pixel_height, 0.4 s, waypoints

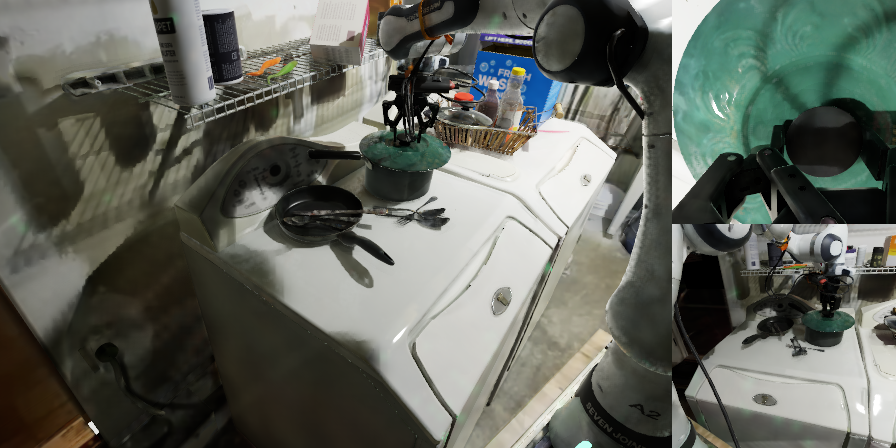R 189 404 948, 1 100 -2, -99 1 13, 54. Camera 541, 1 58 81, 100 -1 0

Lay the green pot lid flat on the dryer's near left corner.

R408117196502501502460
